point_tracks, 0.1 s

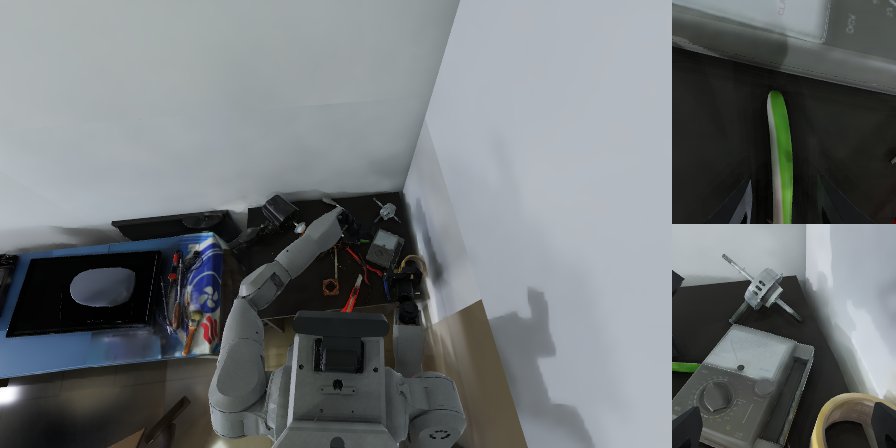R 264 165 1258, 4 -73 68, 100 5 -1, 89. L 103 70 1440, 40 46 79, -21 89 -41, 34. Camera 1362, 2 -41 -91
0: (405.0, 291.3, 1.176)
1: (388.2, 264.4, 1.258)
2: (415.4, 265.8, 1.258)
10: (349.0, 227.5, 1.344)
11: (357.5, 244.7, 1.429)
12: (359.6, 234.0, 1.451)

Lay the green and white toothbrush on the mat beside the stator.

10: (349.2, 228.3, 1.350)
11: (357.6, 245.4, 1.435)
12: (359.7, 234.8, 1.457)
